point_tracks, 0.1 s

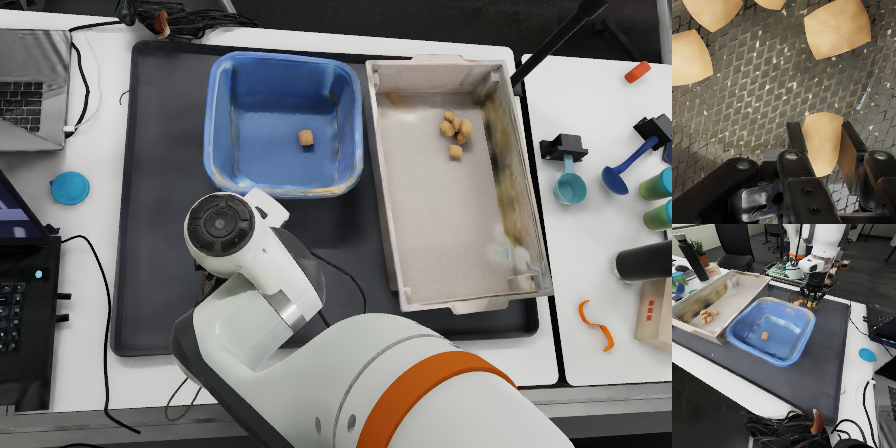R -168 72 782, -14 23 96, -98 9 -17, 22. Camera 855, 16 -23 -96
0: (235.9, 253.7, 0.666)
1: (252.9, 263.5, 0.785)
2: (228.6, 266.1, 0.778)

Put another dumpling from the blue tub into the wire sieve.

0: (237.1, 259.9, 0.684)
1: (252.8, 268.8, 0.803)
2: (229.6, 271.6, 0.796)
